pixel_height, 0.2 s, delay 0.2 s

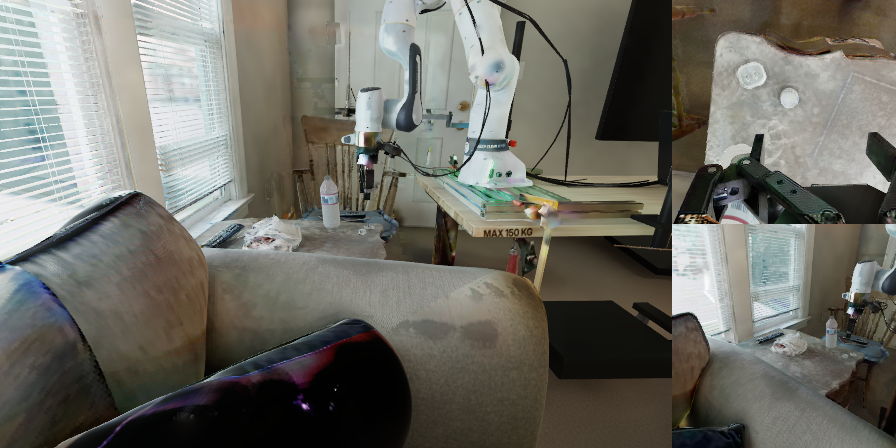R 97 328 1166, -3 100 -2, 9 -2 -100, 88. Camera 469, 0 34 94, 100 0 0

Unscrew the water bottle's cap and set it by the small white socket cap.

R368195145502499497500
